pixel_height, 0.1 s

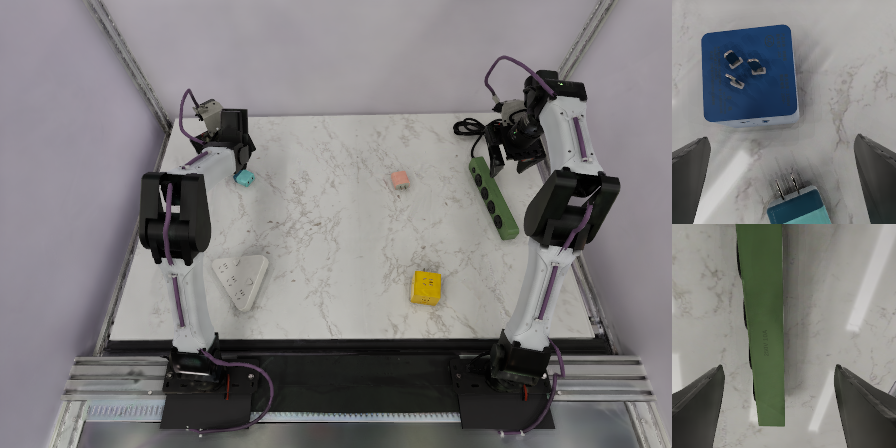R 403 740 578, -5 97 24, 98 1 17, 67. L -332 777 676, -55 53 65, 77 3 63, 86. Camera 855, -2 87 50, 100 3 0

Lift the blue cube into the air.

R506169116500500500499 L220150086502497500500
